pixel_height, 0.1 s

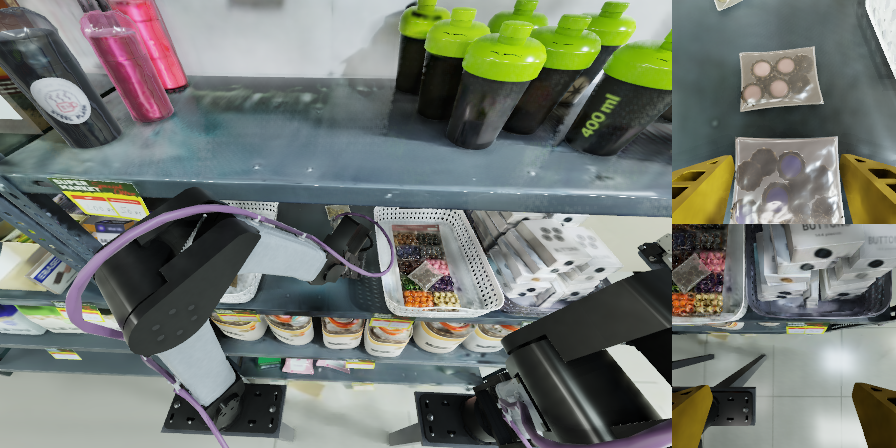R 428 363 150, 2 89 46, 100 -1 -1, 93. L 16 561 384, 13 78 62, 98 0 -21, 70. Camera 584, 0 74 67, 100 0 0

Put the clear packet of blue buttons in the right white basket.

R628316222500500500500 L344251044508500493493
